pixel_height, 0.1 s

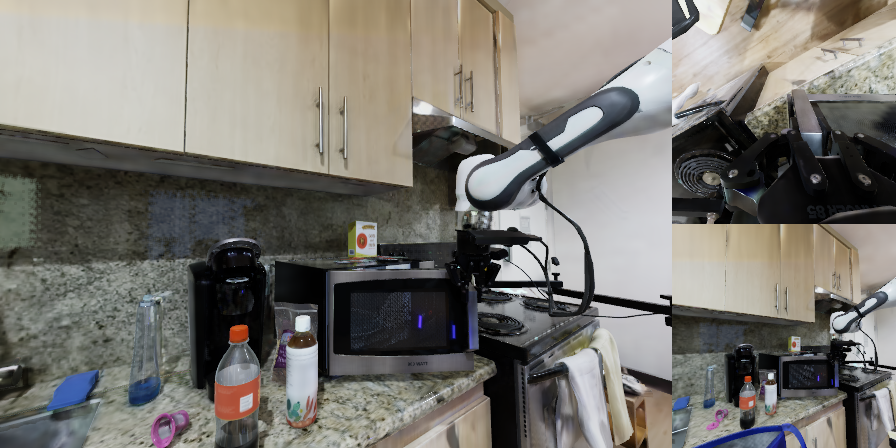R 339 151 652, 0 99 12, -100 0 -6, 28. Camera 373, 0 -5 100, 100 0 0

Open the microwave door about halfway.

R476300223500509500472
